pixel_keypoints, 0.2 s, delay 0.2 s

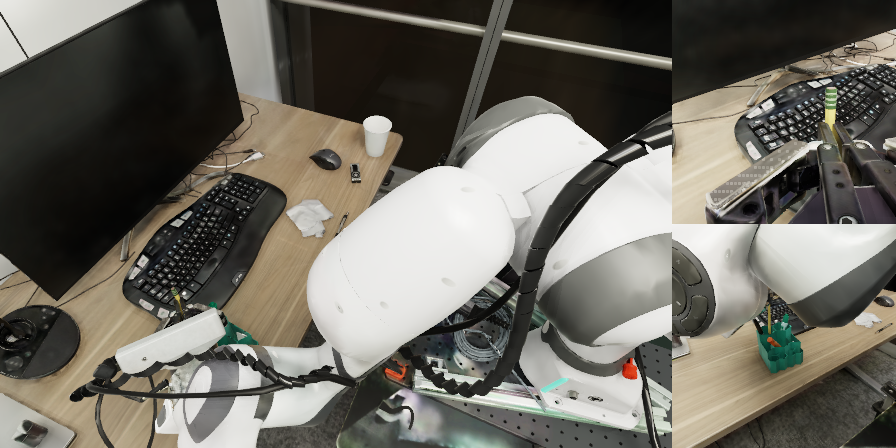R -278 147 697, -46 -47 75, 88 -37 31, 6. Camera 831, 0 -64 -77

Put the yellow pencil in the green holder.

R363719555345651549355643546
